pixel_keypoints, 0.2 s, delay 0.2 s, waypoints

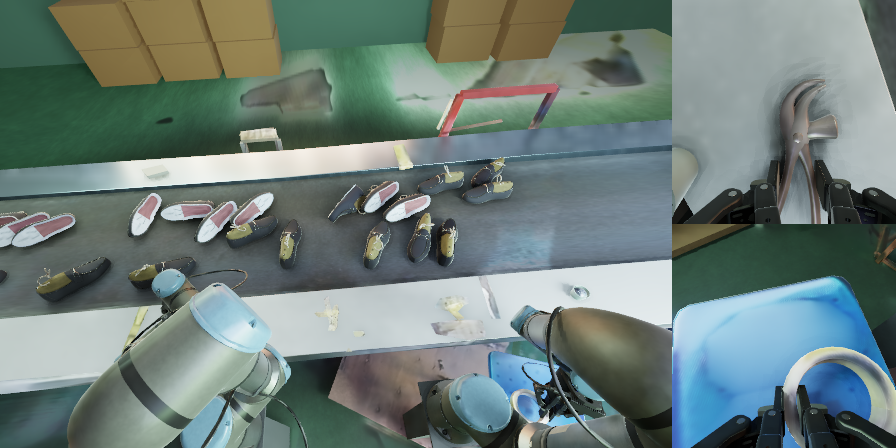R 611 554 827, -19 89 41, -90 -32 29, 14. L -423 348 972, 3 63 78, 31 -74 59, 35. Camera 978, -3 -63 -78

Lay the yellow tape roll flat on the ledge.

R736741474717785479709780474 L360627483377644474373652495
